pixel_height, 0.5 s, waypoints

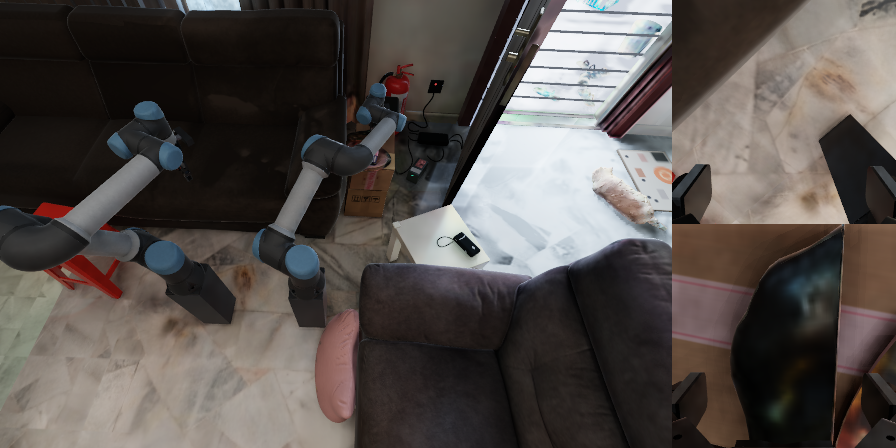R 194 1212 1346, -1 99 14, 7 14 -99, 85. L -601 958 831, 0 100 -3, 71 -2 -71, 85. Camera 1698, 0 85 53, 100 0 0

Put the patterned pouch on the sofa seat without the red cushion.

R371133472499500500500 L183173740
